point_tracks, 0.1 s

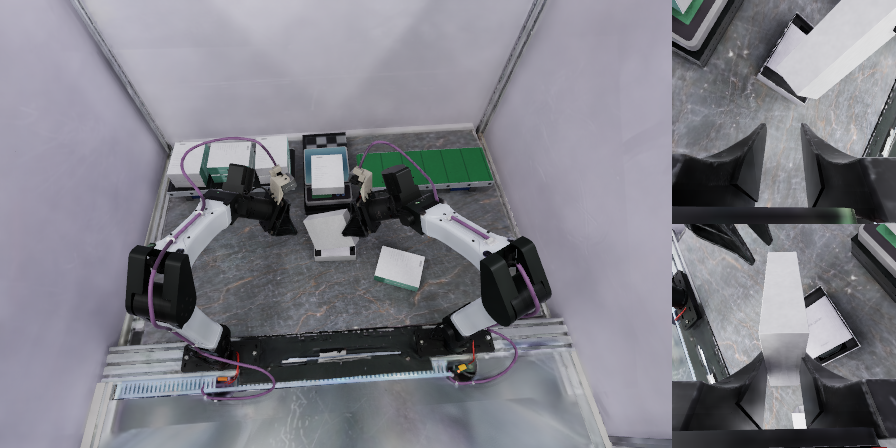R 31 9 927, -84 13 52, 40 -49 77, 30. L -124 6 964, 76 13 64, 51 50 -70, 35. Camera 968, -2 -50 -87
0: (389.3, 221.2, 0.864)
1: (344.0, 232.1, 0.908)
2: (351.2, 222.7, 0.947)
10: (251.3, 220.4, 0.887)
11: (295.3, 231.3, 0.945)
12: (287.0, 221.1, 0.983)

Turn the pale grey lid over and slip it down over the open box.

0: (389.8, 223.6, 0.879)
1: (345.5, 229.5, 0.925)
2: (348.7, 229.4, 0.942)
10: (250.6, 222.3, 0.904)
11: (293.6, 237.0, 0.954)
12: (288.7, 223.4, 0.992)
